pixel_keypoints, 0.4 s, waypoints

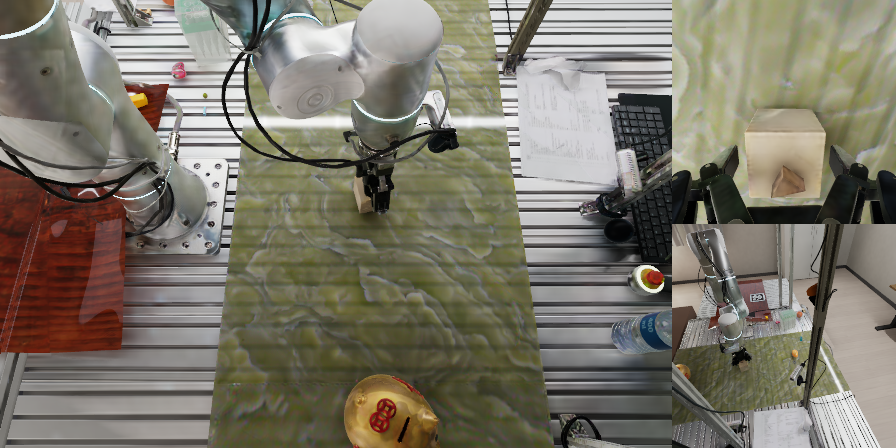R 72 -69 874, 1 36 93, 22 91 -35, 78. Camera 830, 0 -36 -93

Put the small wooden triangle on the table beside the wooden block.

R541392457530409462541470463
